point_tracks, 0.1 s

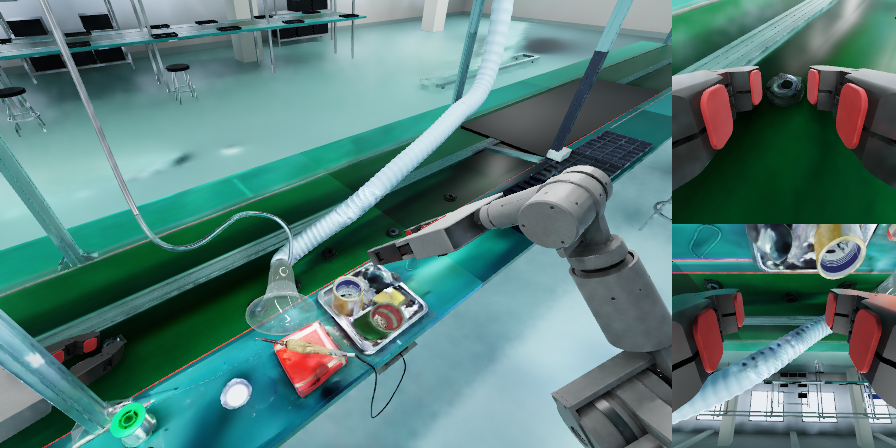R 149 55 819, -39 22 89, -81 38 -45, 106. L -600 315 832, 30 -13 94, 93 26 -26, 65. Base. Camera 789, -1 -77 -63
0: (423.6, 236.7, 0.712)
1: (411.4, 235.8, 0.847)
2: (375.4, 256.0, 0.791)
10: (52.8, 371.6, 0.719)
11: (117.5, 351.2, 0.821)
12: (93.3, 339.6, 0.843)
base: (0.000, 0.000, 0.000)

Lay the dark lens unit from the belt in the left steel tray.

0: (423.7, 236.8, 0.712)
1: (411.4, 235.9, 0.847)
2: (375.4, 256.0, 0.791)
10: (52.9, 371.4, 0.720)
11: (114.7, 349.7, 0.825)
12: (95.7, 340.6, 0.841)
